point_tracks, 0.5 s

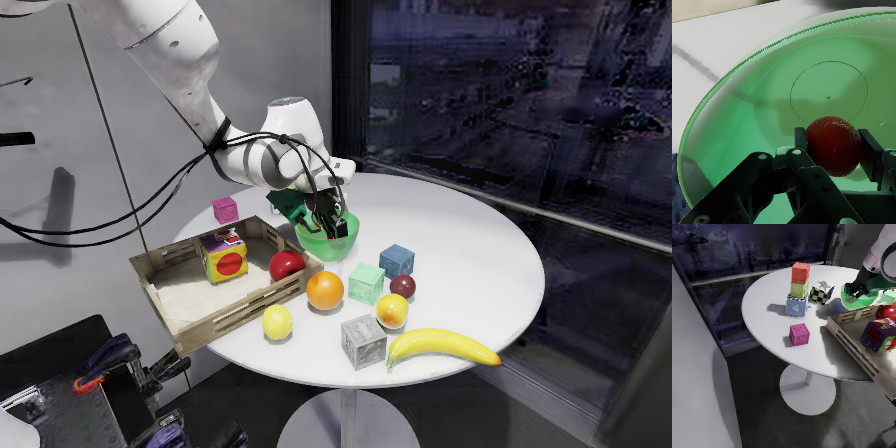R 1 41 830, 26 77 58, -49 -42 77, 41. Camera 459, -1 -88 -48
0: (322.3, 200.6, 0.760)
1: (342.7, 246.7, 0.806)
2: (330.4, 235.3, 0.853)

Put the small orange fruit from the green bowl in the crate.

0: (318.7, 192.8, 0.746)
1: (335.4, 236.4, 0.808)
2: (331.2, 232.6, 0.824)
